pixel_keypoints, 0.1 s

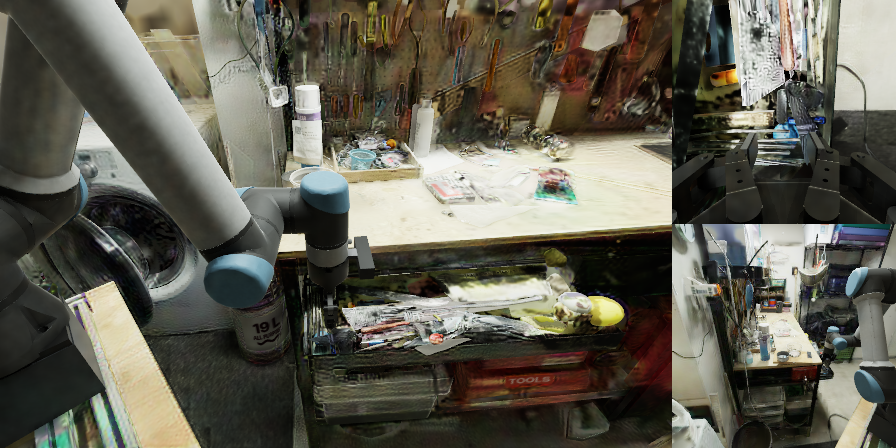R -13 180 669, 1 82 58, 7 57 -82, 45. Camera 414, -2 -84 -54

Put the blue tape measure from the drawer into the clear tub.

R477564506480612503481651493
